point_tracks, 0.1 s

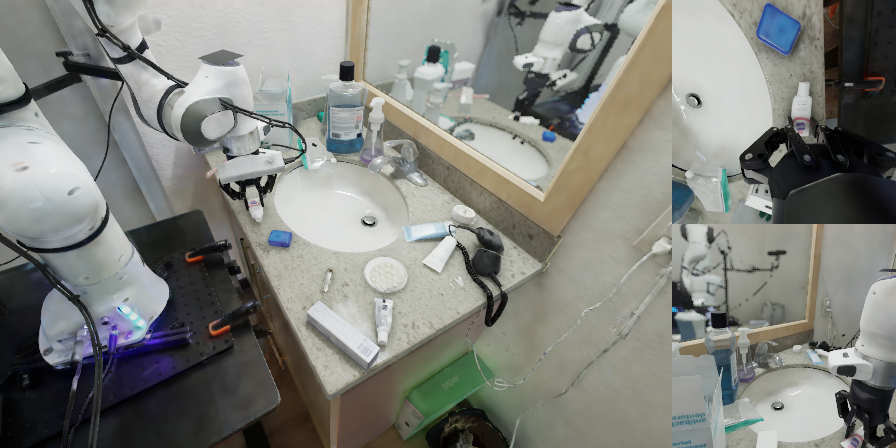R -210 -53 836, 0 71 70, -94 24 -25, 34. Camera 572, 2 -71 -70
0: (245.1, 164.1, 0.752)
1: (264.7, 201.1, 0.843)
2: (243.6, 205.8, 0.830)

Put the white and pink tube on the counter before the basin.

0: (247.1, 164.5, 0.758)
1: (259.4, 202.8, 0.844)
2: (251.7, 204.5, 0.839)
